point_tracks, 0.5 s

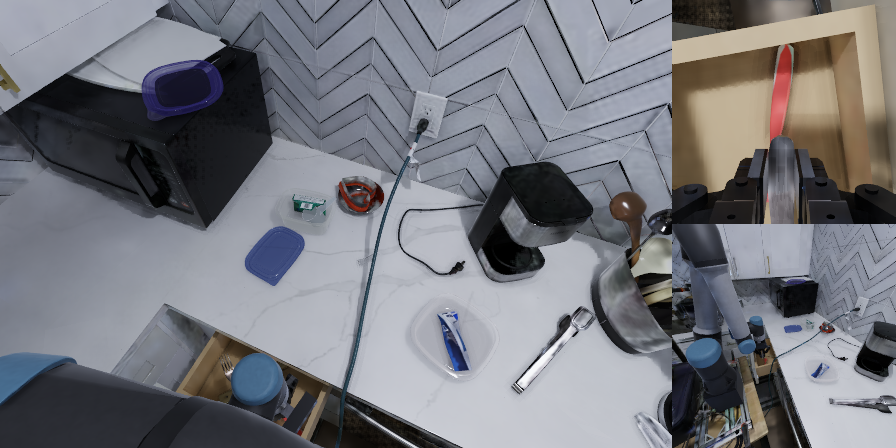R -125 407 795, 0 59 81, -57 66 -49, 14. Camera 827, 0 -59 -81
0: (271.3, 399.2, 0.698)
1: (283.9, 403.3, 0.803)
2: (273.9, 417.5, 0.786)

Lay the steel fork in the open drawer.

0: (274.6, 400.6, 0.727)
1: (284.4, 407.4, 0.828)
2: (278.7, 415.5, 0.818)
